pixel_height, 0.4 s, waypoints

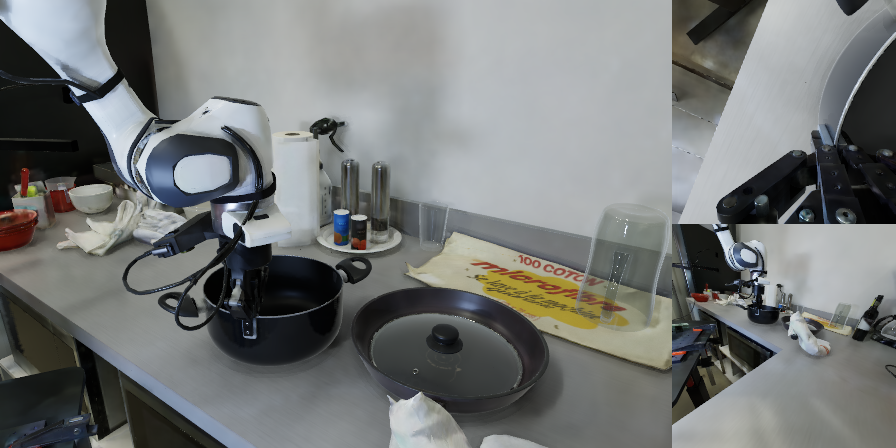R -131 408 621, -1 100 -3, 18 3 98, 4. Camera 499, 0 35 94, 100 0 0

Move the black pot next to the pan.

R250333084503504499496
